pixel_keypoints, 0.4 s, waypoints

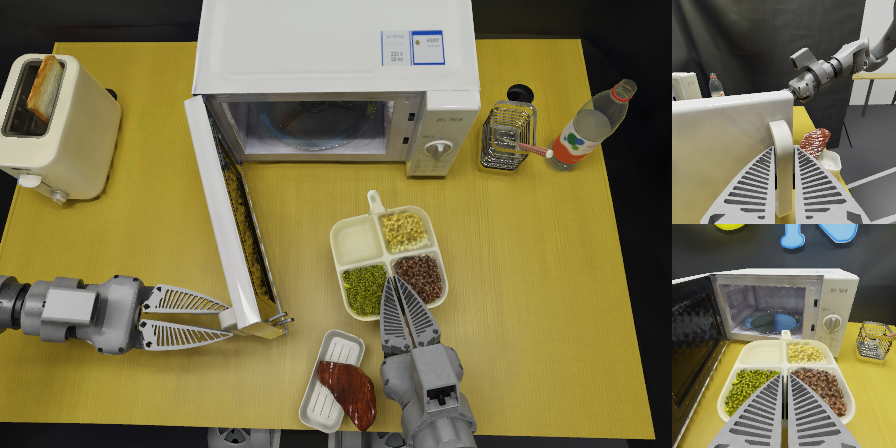R 87 93 642, -16 -70 69, 98 -19 3, 4. L -158 139 606, 96 14 24, -6 95 -30, 23. Base. Camera 797, -3 -31 -95

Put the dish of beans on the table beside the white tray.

R602750478569634481582630481 L298636500388658506390636494
